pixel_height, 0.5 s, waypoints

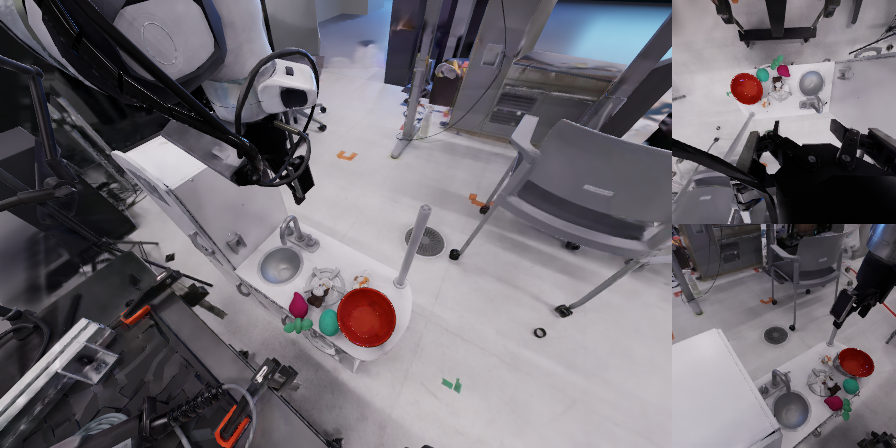R -115 296 326, 1 100 10, -81 -5 59, 87. Camera 719, -4 77 63, 100 5 0

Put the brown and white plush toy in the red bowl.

R313264181491484492500
